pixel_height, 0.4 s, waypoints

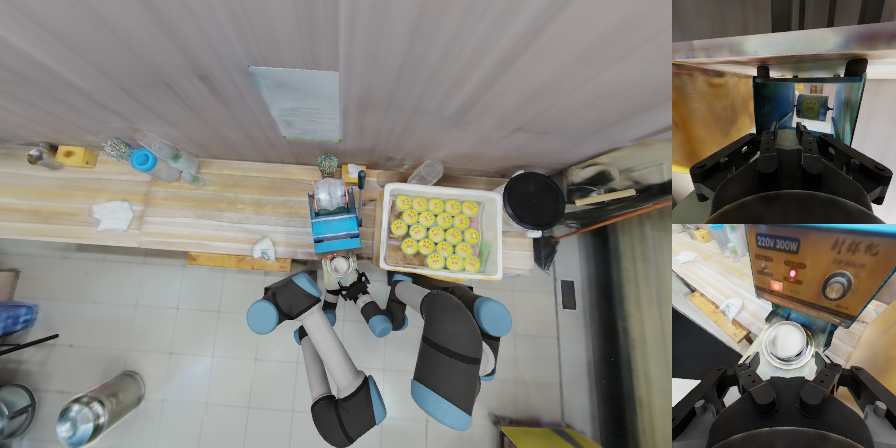R 47 1012 -102, -39 74 55, 82 1 57, 85. L 11 1173 -58, 24 -5 97, -97 1 24, 30. Camera 1280, -1 99 15, 100 1 0

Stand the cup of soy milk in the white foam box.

R347277260500502499500 L340266116500500500499
